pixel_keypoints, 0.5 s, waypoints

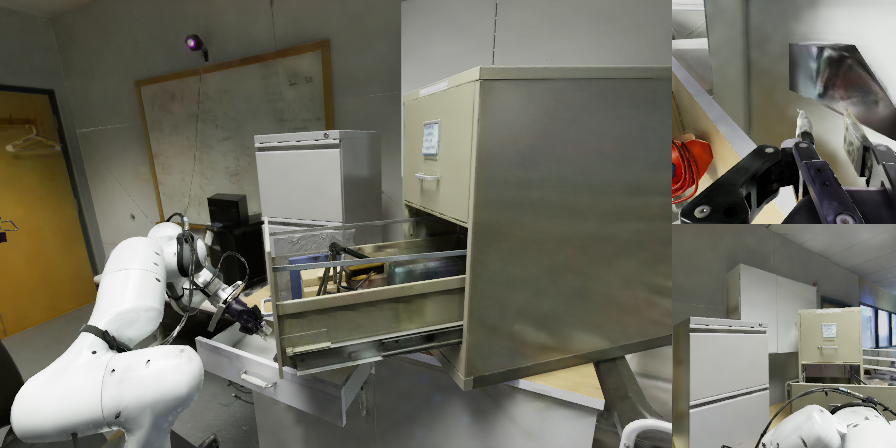R -246 408 1186, 81 58 -13, -47 76 44, 33. Camera 633, -5 -97 -24

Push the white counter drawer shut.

R379640429410664446408669434
